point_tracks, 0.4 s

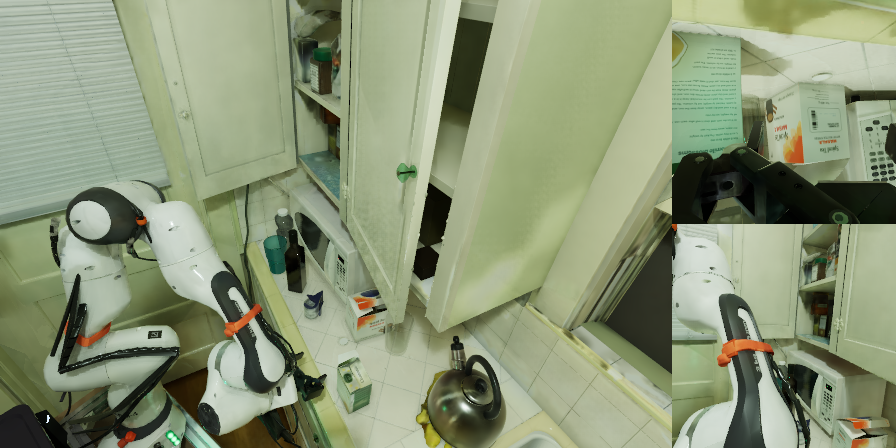R -62 393 1009, 56 2 83, -72 -49 49, 88. Camera 1006, 1 -81 -59
0: (284.5, 380.4, 0.909)
1: (327.4, 379.2, 0.983)
2: (300.5, 352.7, 1.036)

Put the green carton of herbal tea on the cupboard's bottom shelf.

0: (278.7, 395.5, 0.881)
1: (326.1, 402.5, 0.933)
2: (304.0, 370.0, 1.002)
